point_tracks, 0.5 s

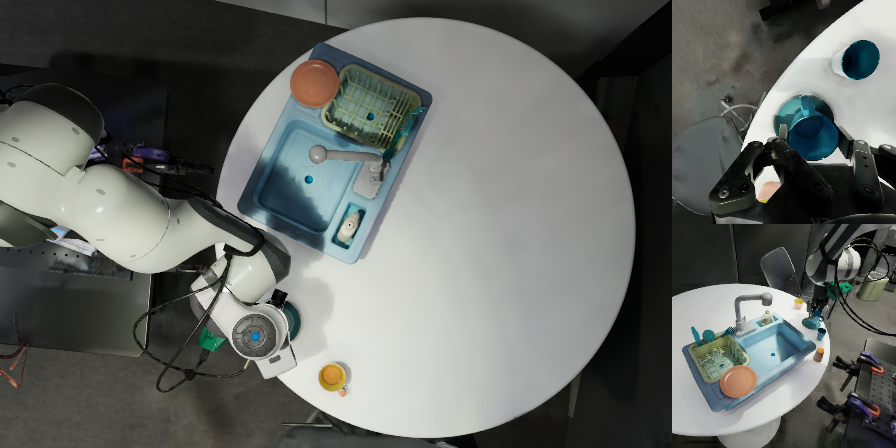R -134 199 1438, -2 7 100, 39 -92 7, 59. Camera 1516, 0 -7 -100
0: (266.0, 325.7, 1.318)
1: (262.9, 339.3, 1.435)
2: (278.3, 303.5, 1.441)

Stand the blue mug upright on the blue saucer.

0: (268.9, 328.1, 1.338)
1: (270.5, 332.7, 1.456)
2: (277.8, 315.1, 1.459)
